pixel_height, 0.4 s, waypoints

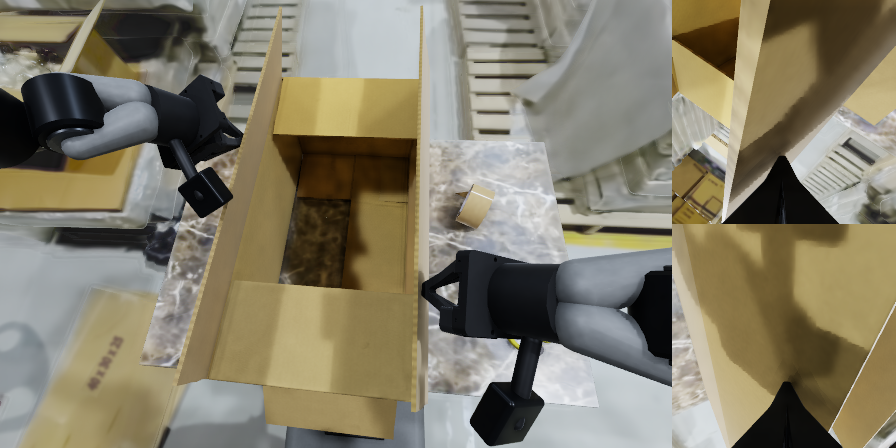R 76 354 77, -53 80 26, -83 -55 0, 0. L -157 356 291, 41 82 40, -84 51 -18, 0. Camera 729, -6 91 40, 100 7 0

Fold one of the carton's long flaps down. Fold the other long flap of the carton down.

R372288345503499499500 L287156343500495500500
